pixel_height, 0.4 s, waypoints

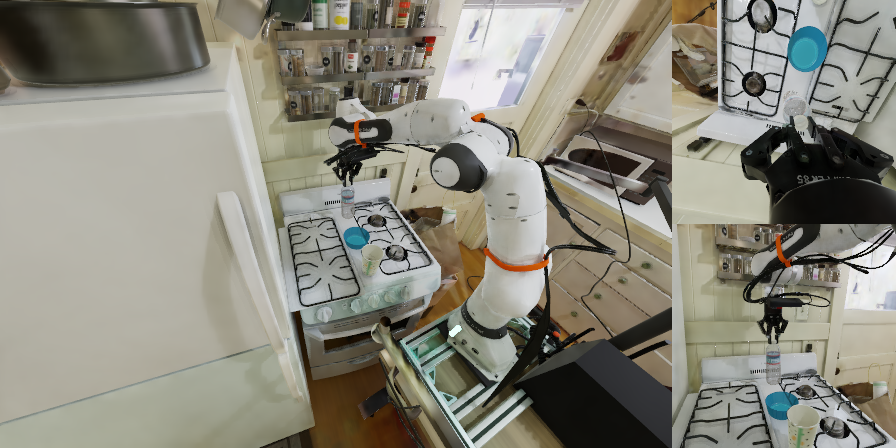R 57 571 912, 4 100 -2, -89 3 -45, 27. Camera 799, 1 67 74, 100 -1 0

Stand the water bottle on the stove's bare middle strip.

R347188202501498505473
